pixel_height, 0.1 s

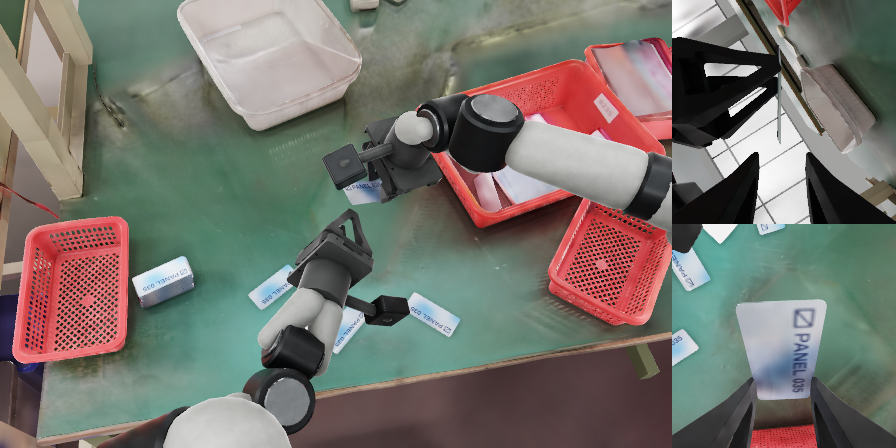R 64 667 472, -26 96 7, -41 -17 89, 34. L 11 644 396, 23 24 94, -53 84 -8, 29. Camera 850, 0 85 52, 100 0 0

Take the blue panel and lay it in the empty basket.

R382186183500500500466 L344222208501500499499
